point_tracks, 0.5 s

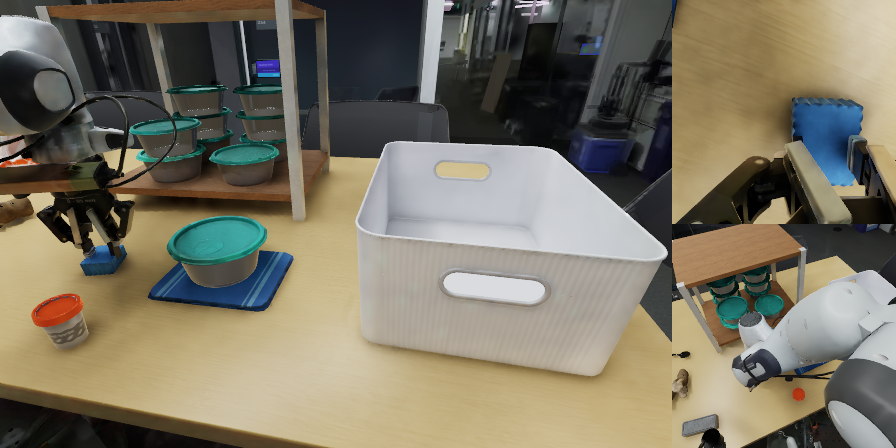R -396 51 611, 2 90 44, -99 8 -11, 36. Camera 338, -2 -89 -46
0: (79.6, 187.5, 0.558)
1: (120.8, 252.4, 0.615)
2: (85.8, 255.2, 0.608)

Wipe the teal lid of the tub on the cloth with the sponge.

0: (77.3, 186.1, 0.555)
1: (130.0, 250.3, 0.614)
2: (73.9, 254.6, 0.605)
